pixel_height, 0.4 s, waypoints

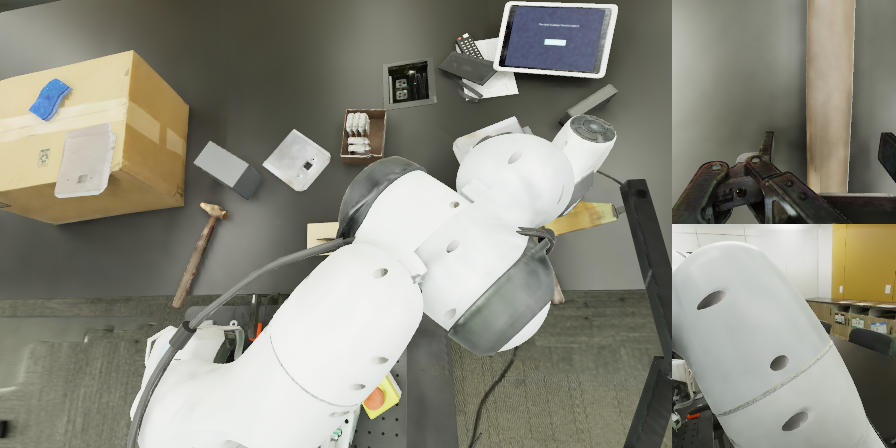R 291 936 253, -5 98 -19, -97 -9 -21, 77. Camera 954, -19 94 28, 98 20 0

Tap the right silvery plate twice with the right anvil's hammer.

R528225018500500500446
